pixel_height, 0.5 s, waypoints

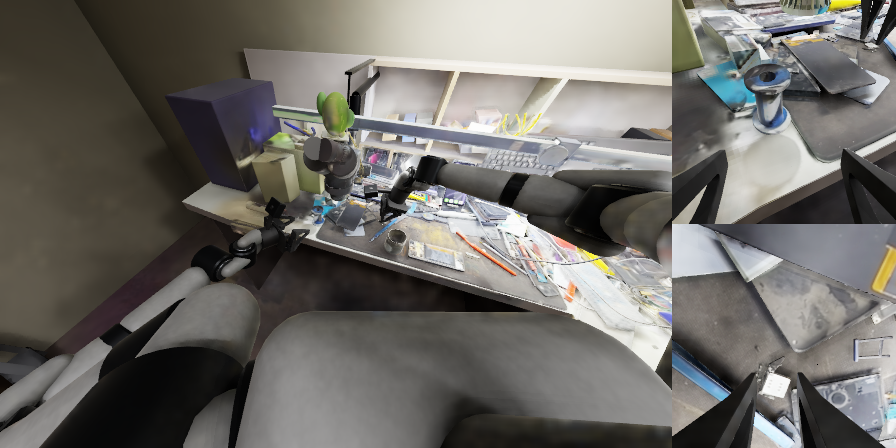R 176 465 478, -26 97 2, 6 -1 100, 26. L -109 434 402, 66 32 68, 71 0 -70, 73. Base. Camera 489, 1 72 69, 100 -2 0

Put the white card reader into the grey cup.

R383219015500500500501 L299226055500500502502 B500500500
